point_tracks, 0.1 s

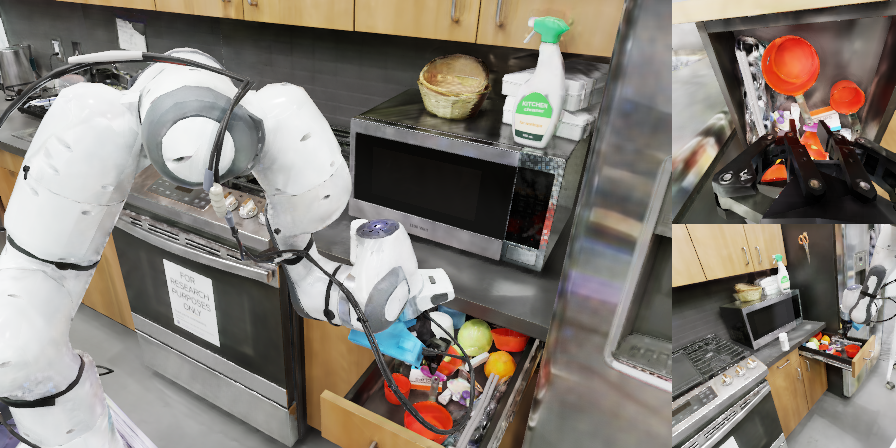R 173 271 1019, 31 78 55, -75 -15 65, 32. Camera 736, 0 -88 -48
0: (410.9, 322.7, 0.954)
1: (437.3, 369.1, 1.002)
2: (414.1, 360.3, 1.036)

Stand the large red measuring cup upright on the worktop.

0: (407.0, 322.2, 0.952)
1: (433.2, 369.2, 1.000)
2: (410.2, 360.2, 1.034)
